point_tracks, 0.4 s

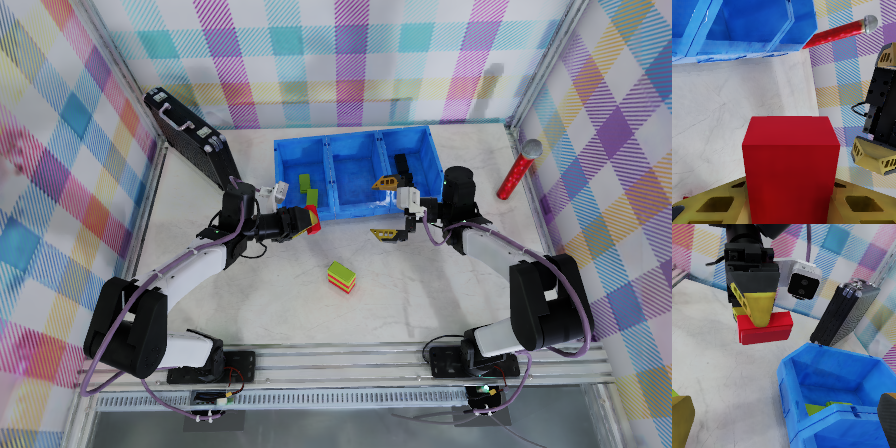R 90 -33 864, -99 -3 16, 5 -99 14, 94. L -59 -3 901, 88 -9 47, 42 -30 -86, 31. Camera 957, -2 -49 -87
0: (430.7, 210.5, 0.845)
1: (375.0, 234.4, 0.857)
2: (376.8, 184.8, 0.872)
10: (261.1, 227.4, 0.845)
11: (314.8, 219.3, 0.879)
12: (306.8, 225.8, 0.923)

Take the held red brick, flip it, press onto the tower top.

0: (423.5, 201.0, 0.832)
1: (368.1, 227.5, 0.848)
2: (368.0, 176.0, 0.819)
10: (280.2, 207.0, 0.830)
11: (335.9, 205.3, 0.827)
12: (335.3, 204.2, 0.847)
